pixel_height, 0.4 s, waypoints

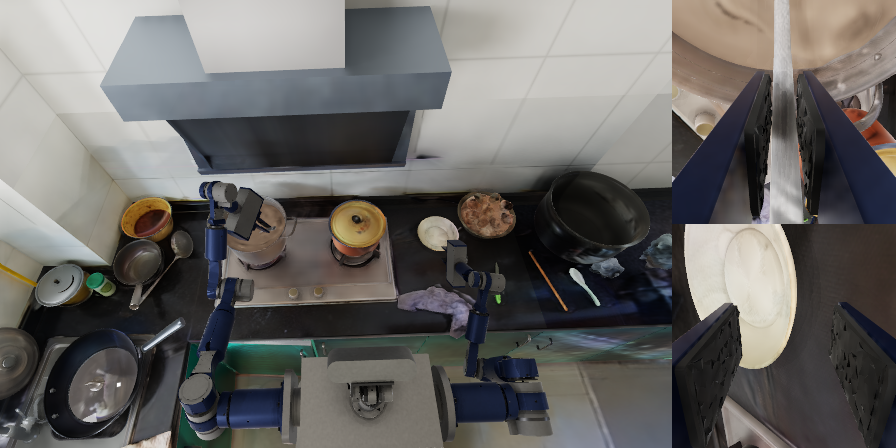R 399 1255 654, -1 73 68, 1 68 -73, 40. L -277 1070 667, 35 93 16, 29 -26 92, 11. Camera 1338, -2 84 54, 100 3 0

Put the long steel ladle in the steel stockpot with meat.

R445254084500500500501 L265231249491499489489
